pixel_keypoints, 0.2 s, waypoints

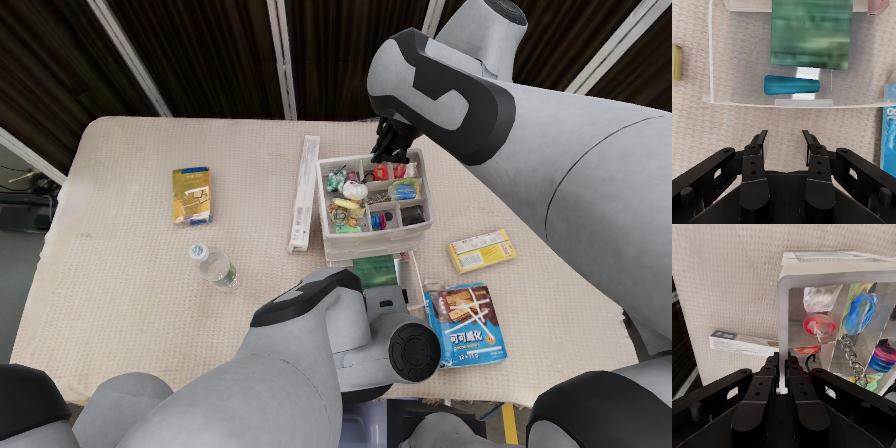R 84 -138 713, -36 37 86, 13 93 -35, 5. L 81 228 765, -5 21 98, 99 -12 8, 36. Camera 849, 1 -37 -93

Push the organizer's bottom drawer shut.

R573349511541399508542411510 L547649512550634512524640513
